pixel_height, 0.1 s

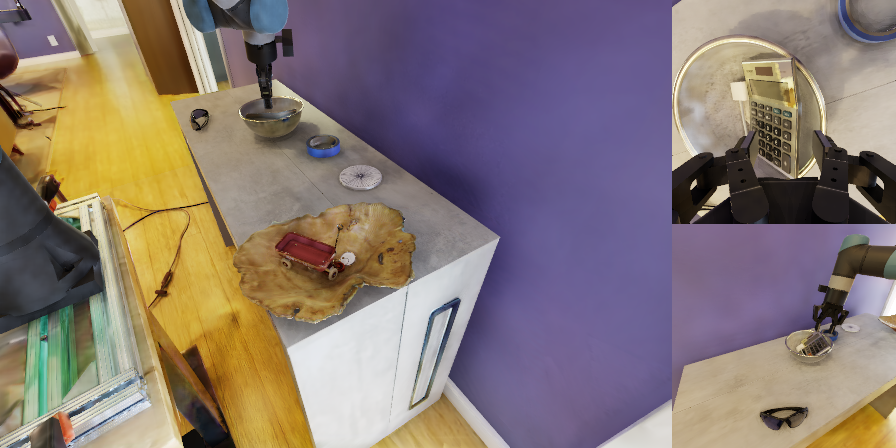R -203 314 911, -8 98 20, 11 21 -97, 49. Camera 443, -3 65 76, 100 5 0

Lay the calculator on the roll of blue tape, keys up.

R269105107498501500485
